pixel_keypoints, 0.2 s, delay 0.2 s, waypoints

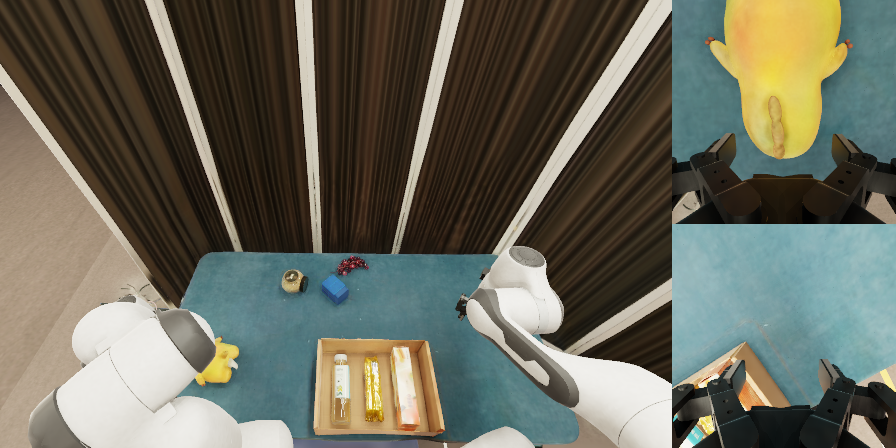R 407 290 885, 0 68 74, 85 39 -36, 66. L -520 422 984, 2 67 74, -6 74 -67, 85. Camera 1120, 0 -68 -73

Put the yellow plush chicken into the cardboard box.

R653618500622635502655659498 L330678536338724532351676531
